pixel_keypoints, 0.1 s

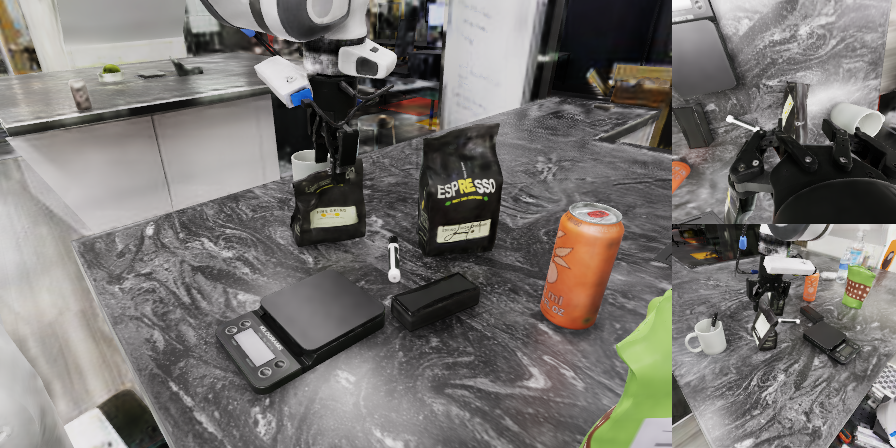R -12 -91 720, -5 80 59, -40 -56 72, 71. Camera 388, -3 -88 -47

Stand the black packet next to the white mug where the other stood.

R494329499498442522486419481
